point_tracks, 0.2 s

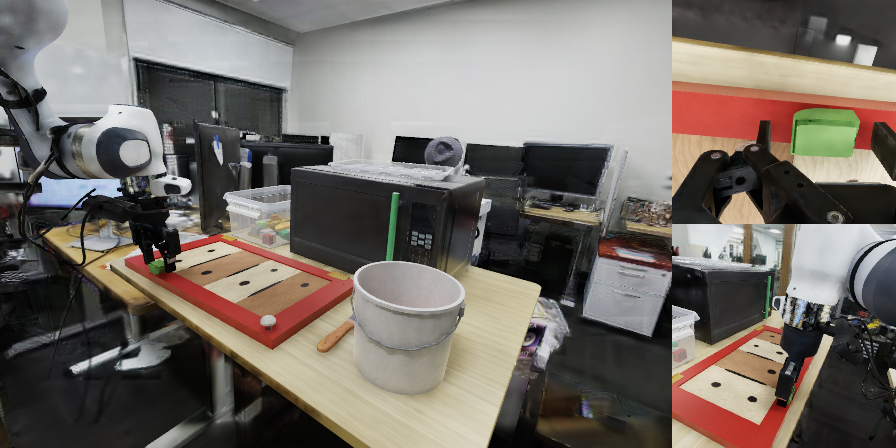R -405 97 747, -1 94 33, -87 -17 47, 74. Camera 354, 5 -96 -27
0: (150.8, 216.4, 0.707)
1: (173.2, 270.9, 0.725)
2: (147.9, 261.3, 0.769)

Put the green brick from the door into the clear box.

0: (151.1, 216.8, 0.708)
1: (174.1, 270.5, 0.729)
2: (150.0, 261.2, 0.772)
